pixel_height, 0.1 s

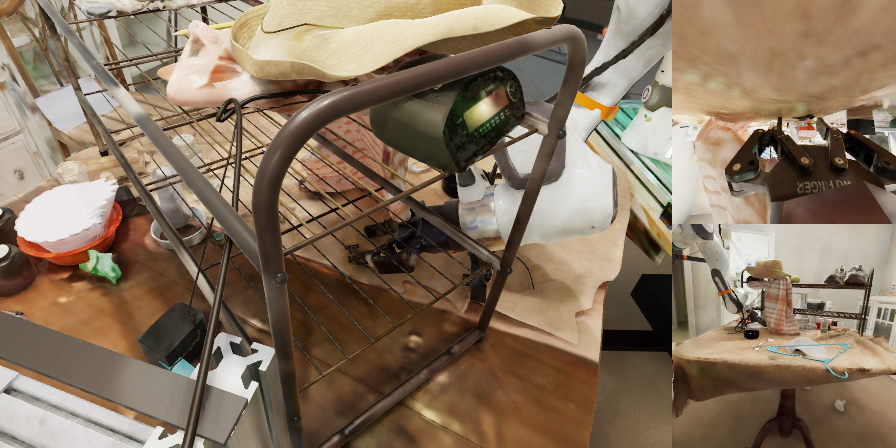R 46 471 508, -82 50 28, -32 0 -95, 59. Camera 496, 0 64 77, 100 0 0

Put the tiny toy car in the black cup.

R353251016500497500501
